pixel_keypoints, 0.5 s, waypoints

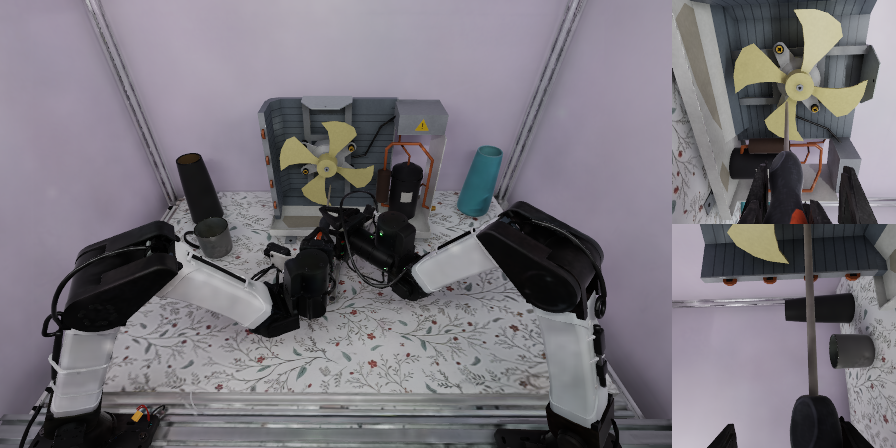R -25 -6 731, -76 -43 49, -2 76 65, 60. L -35 28 712, 5 -63 77, 3 -77 -63, 29. Camera 661, -1 -77 -64

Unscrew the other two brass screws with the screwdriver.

R561551453514491453515534466 L479579499484513511484523486
